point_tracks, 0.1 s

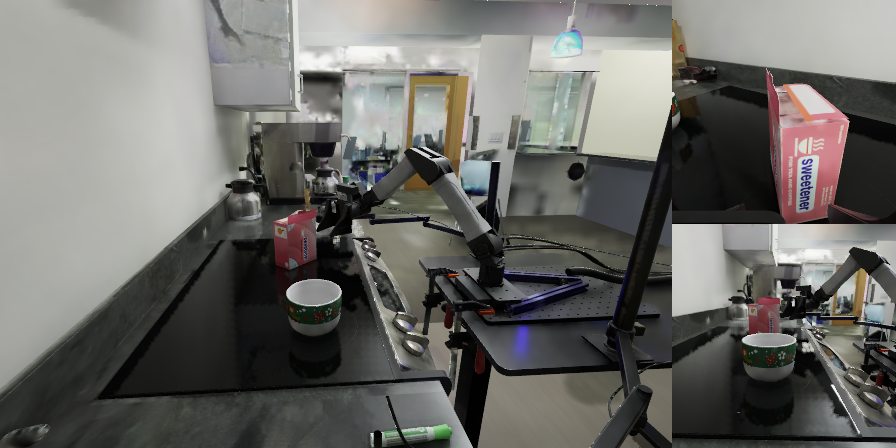R -35 28 1135, -78 27 -56, -62 -22 75, 73. Camera 441, 0 -96 -29
0: (352.2, 222.7, 1.203)
1: (334.2, 235.6, 1.100)
2: (318.0, 229.1, 1.170)

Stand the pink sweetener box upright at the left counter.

0: (347.1, 222.2, 1.206)
1: (328.0, 233.5, 1.103)
2: (312.4, 226.9, 1.174)
